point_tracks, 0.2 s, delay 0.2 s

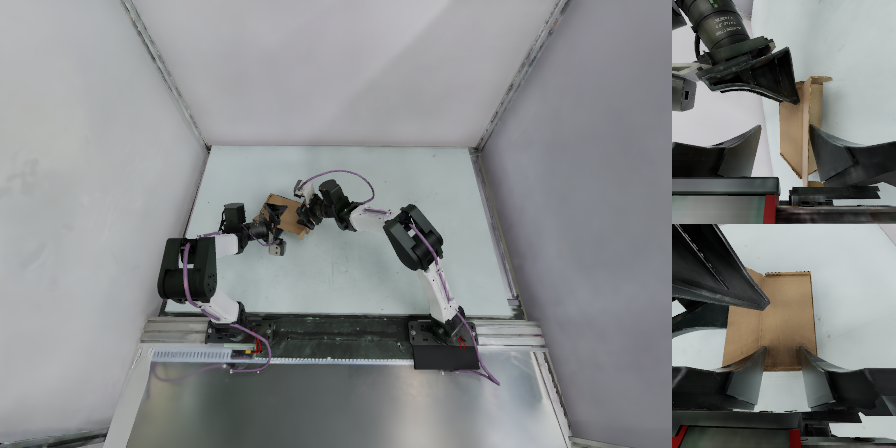R -118 -33 1078, -83 -4 56, 36 -81 46, 54. L -177 -19 1045, 83 -19 52, -16 82 55, 76. Camera 985, -1 -50 -87
0: (330.2, 215.7, 1.010)
1: (298.0, 223.2, 1.060)
2: (306.6, 206.5, 1.095)
10: (249.7, 225.1, 0.982)
11: (283.3, 229.8, 1.071)
12: (285.1, 206.4, 1.019)

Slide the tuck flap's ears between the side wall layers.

0: (337.1, 216.0, 0.999)
1: (302.5, 221.5, 1.040)
2: (310.8, 204.5, 1.074)
10: (250.6, 225.7, 0.985)
11: (284.0, 230.0, 1.073)
12: (285.8, 207.2, 1.021)
